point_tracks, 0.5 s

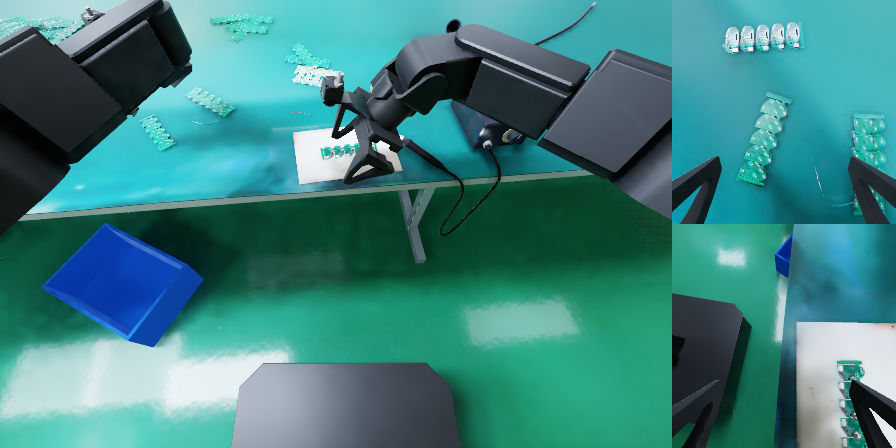R 13 -115 500, -59 49 64, -18 -85 49, 100. L -356 -247 575, -42 20 89, 54 -73 42, 99. Base. Camera 460, 0 -50 -87
0: (395.2, 100.9, 0.424)
1: (351.2, 183.2, 0.471)
2: (337.1, 130.2, 0.529)
10: (141.6, 52.0, 0.469)
11: (174.8, 79.4, 0.600)
12: (125.6, 113.9, 0.551)
base: (0.000, 0.000, 0.000)

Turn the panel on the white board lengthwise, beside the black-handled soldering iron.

0: (395.1, 100.9, 0.424)
1: (351.1, 183.1, 0.471)
2: (337.0, 130.3, 0.529)
base: (0.023, -0.006, -0.006)
